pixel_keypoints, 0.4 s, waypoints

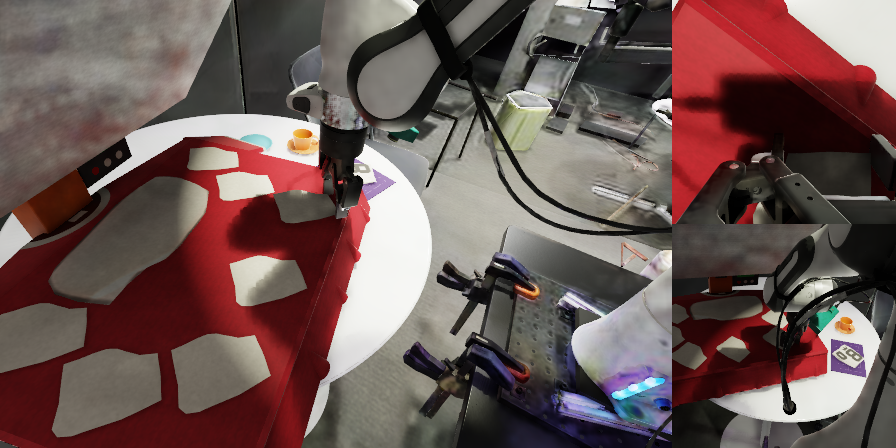R -3 -40 625, -10 73 67, 36 66 -66, 62. Camera 526, 10 -72 -69

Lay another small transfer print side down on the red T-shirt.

R500392522489457515501492527
